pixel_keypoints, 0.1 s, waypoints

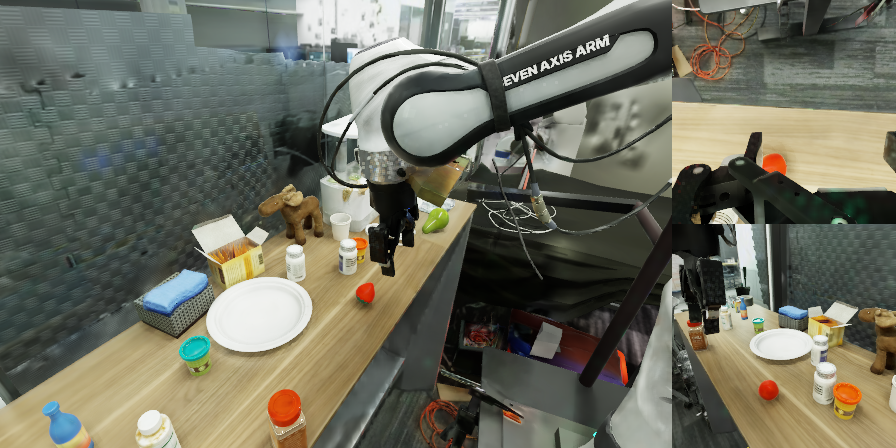R 112 65 595, 18 86 48, -52 49 -70, 82. Camera 530, 0 -87 -49

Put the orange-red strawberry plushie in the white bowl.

R554467514570536504551578522
